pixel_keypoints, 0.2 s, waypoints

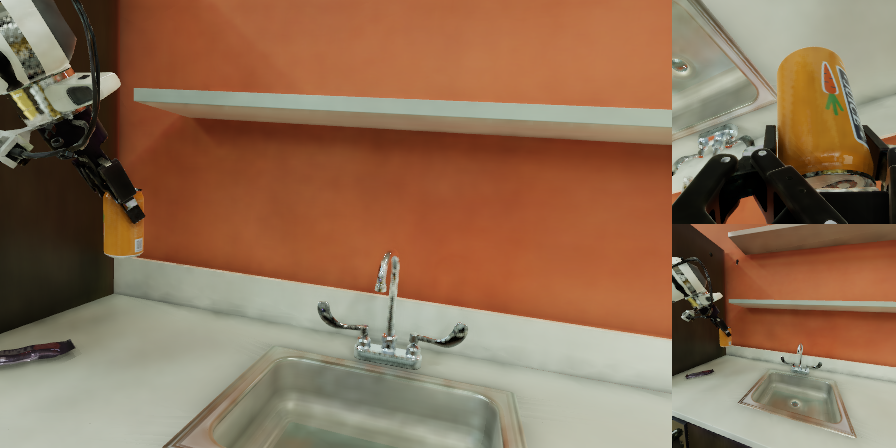R -326 -17 700, 31 80 51, -70 -17 70, 58. Camera 402, 7 -99 -15

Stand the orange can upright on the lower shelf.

R283310504329419529316417484
